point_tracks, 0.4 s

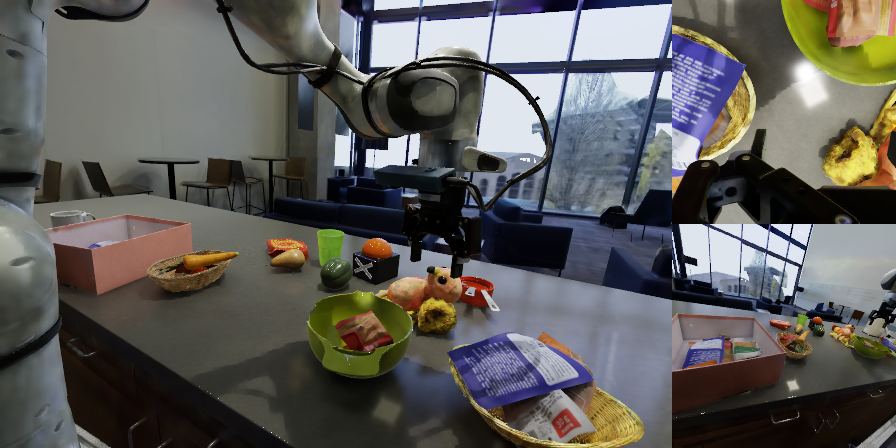R 170 79 566, -4 98 20, -51 -19 84, 88. Camera 382, 4 -97 -23
0: (441.1, 201.1, 0.542)
1: (460.0, 280.2, 0.521)
2: (412.1, 260.8, 0.612)

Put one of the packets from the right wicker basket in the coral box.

0: (483.6, 204.5, 0.524)
1: (501.9, 286.7, 0.507)
2: (447.6, 264.0, 0.597)
